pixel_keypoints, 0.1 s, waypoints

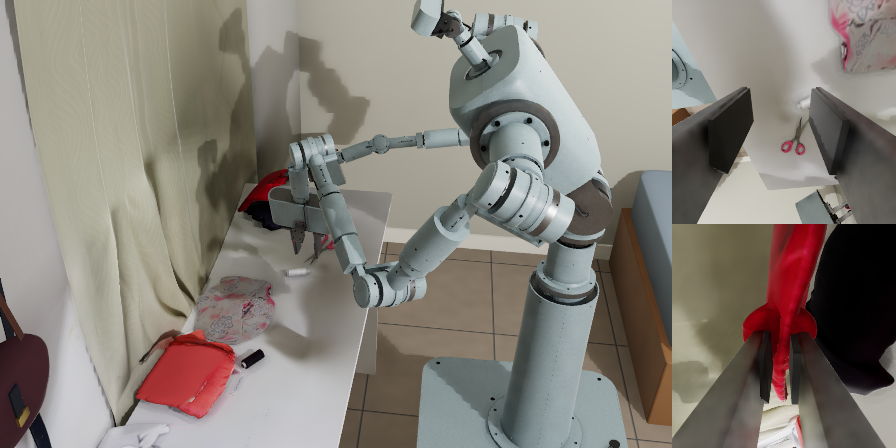R -159 -133 2318, -94 33 11, 34 83 43, 9. L -69 61 1934, 6 69 72, -95 -19 26, 45. Base. Head 0 66. Camera 1298, 0 -83 -56

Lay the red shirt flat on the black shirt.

R490422501451438502454447500 L468486500459532500486541500 B500500500 E500499
